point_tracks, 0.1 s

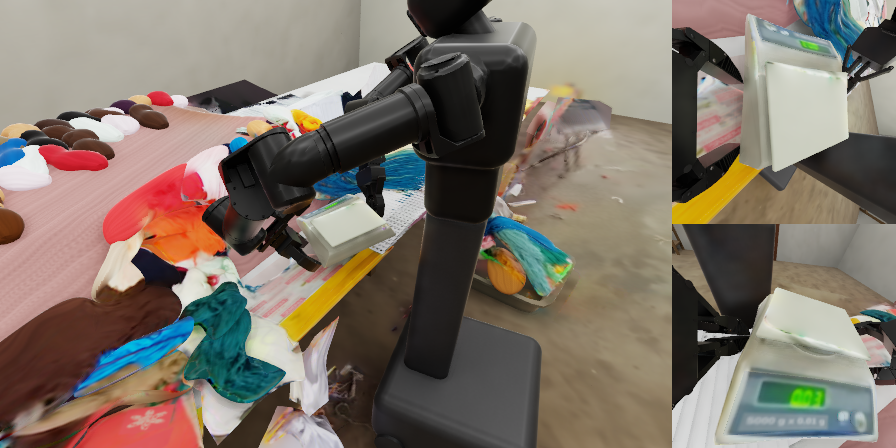R 123 -26 1215, 16 98 -14, -54 20 82, 0. L -57 94 1126, 61 43 67, 41 54 -73, 94. Camera 736, 0 -83 -56
0: (370.6, 176.5, 1.231)
1: (379.5, 214.5, 1.207)
2: (375.3, 216.0, 1.223)
10: (285.2, 240.5, 1.046)
11: (323.4, 271.1, 1.084)
12: (307.8, 245.9, 1.168)

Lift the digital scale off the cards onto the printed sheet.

0: (367.0, 177.9, 1.218)
1: (374.3, 216.5, 1.191)
2: (370.1, 217.9, 1.207)
10: (284.3, 238.6, 1.048)
11: (322.6, 269.5, 1.084)
12: (308.6, 243.5, 1.168)
